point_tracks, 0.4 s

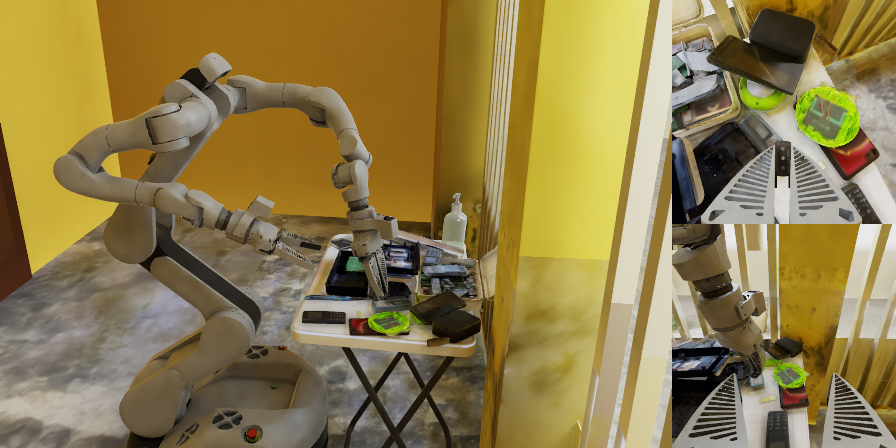R -56 85 1655, 92 38 6, -9 35 -93, 119. L 127 183 1759, 26 95 19, -53 30 -79, 17. Camera 843, 0 -94 -34
0: (272.1, 239.0, 1.648)
1: (317.6, 246.2, 1.720)
2: (311.2, 267.3, 1.590)
10: (370.7, 249.1, 1.736)
11: (378.3, 292.1, 1.744)
12: (384.6, 287.1, 1.773)

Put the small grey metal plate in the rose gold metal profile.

10: (371.4, 236.6, 1.731)
11: (379.2, 279.7, 1.739)
12: (385.0, 275.1, 1.767)
